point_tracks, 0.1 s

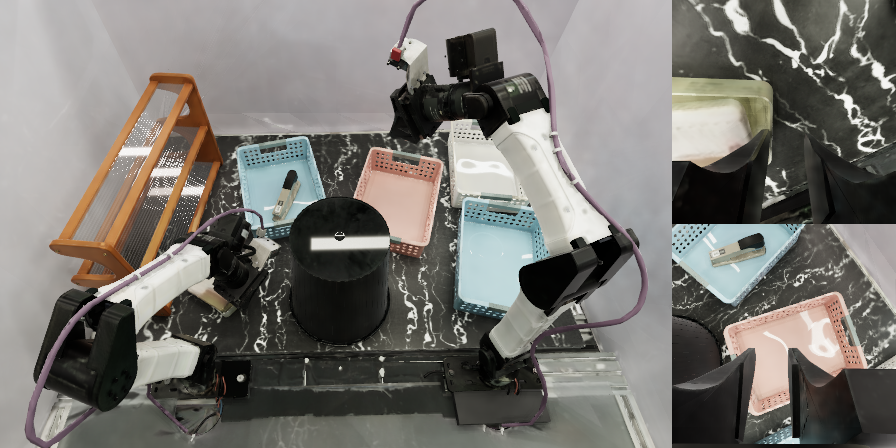R 119 -189 738, -63 -14 77, 59 -73 35, 27. L -216 174 883, 17 41 89, 80 47 -37, 26. Camera 864, -1 -57 -82
0: (452.0, 121.3, 0.646)
1: (391.7, 133.2, 0.730)
2: (404.7, 117.7, 0.746)
10: (218.8, 285.8, 0.775)
11: (248.9, 305.4, 0.875)
12: (234.7, 294.6, 0.891)

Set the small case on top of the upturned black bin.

0: (452.0, 121.4, 0.646)
1: (391.8, 133.1, 0.730)
2: (404.7, 117.8, 0.746)
10: (206.7, 302.1, 0.778)
11: (247.8, 305.4, 0.881)
12: (234.0, 294.0, 0.897)
